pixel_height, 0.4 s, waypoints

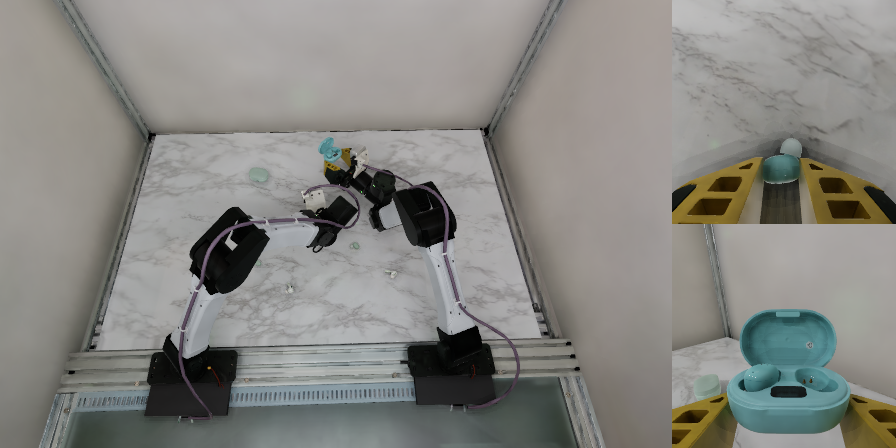R 1 832 696, -74 -16 65, 65 7 76, 58. L -54 925 548, -20 71 68, 96 0 28, 19. Camera 938, 1 87 50, 100 -1 0

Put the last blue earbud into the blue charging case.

R333158106500500500459 L308210073492503506495
